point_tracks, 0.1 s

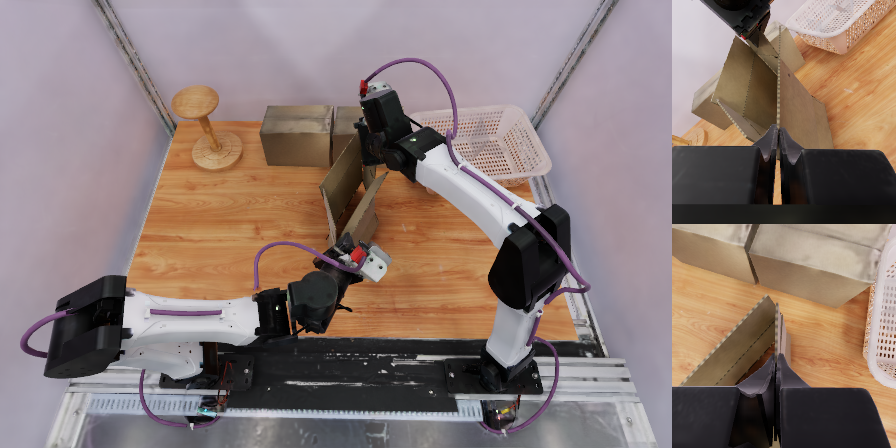R 75 -169 831, -19 -36 91, 97 -22 11, 2. L 24 29 710, 43 -74 51, 76 61 24, 2. Camera 859, -2 -51 -86
0: (384.9, 161.2, 0.722)
1: (364.1, 151.6, 0.830)
2: (373.2, 149.7, 0.833)
10: (320.1, 289.3, 0.648)
11: (352.1, 241.9, 0.712)
12: (343.7, 235.2, 0.707)

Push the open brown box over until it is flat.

0: (381.4, 161.2, 0.723)
1: (374.2, 147.6, 0.832)
2: (382.9, 147.9, 0.832)
10: (318.7, 286.8, 0.646)
11: (351.0, 239.4, 0.710)
12: (342.8, 233.6, 0.707)
